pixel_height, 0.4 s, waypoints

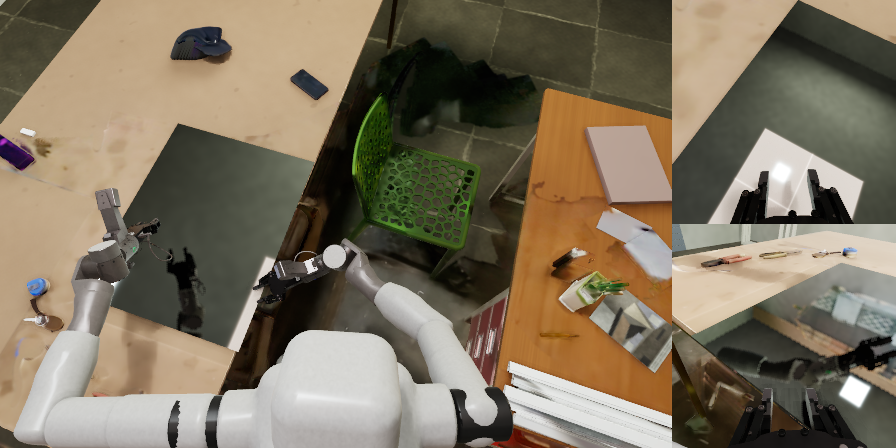R -227 1177 299, -88 34 -32, -36 -5 93, 33. L -538 1068 474, -5 72 69, 98 -11 19, 38. Camera 1192, 0 91 40, 100 0 0

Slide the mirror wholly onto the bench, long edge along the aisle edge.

R258289013500502499499 L148224124500500500501
